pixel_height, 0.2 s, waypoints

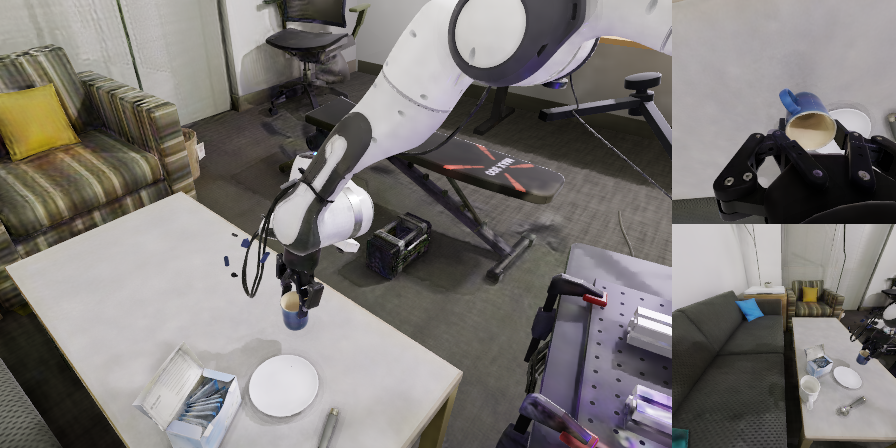R -91 677 644, -16 98 -13, 61 0 -80, 63. Camera 779, 0 58 81, 100 0 0

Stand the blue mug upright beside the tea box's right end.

R277312116500529500460
